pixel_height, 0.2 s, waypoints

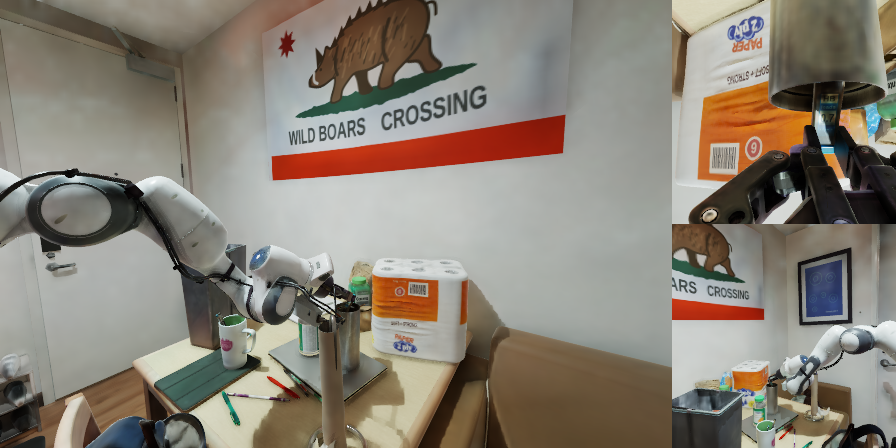R 36 325 819, 63 52 57, -66 -1 75, 18. Camera 566, 0 11 99, 100 2 0

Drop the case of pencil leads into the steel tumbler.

R350300233501500497482
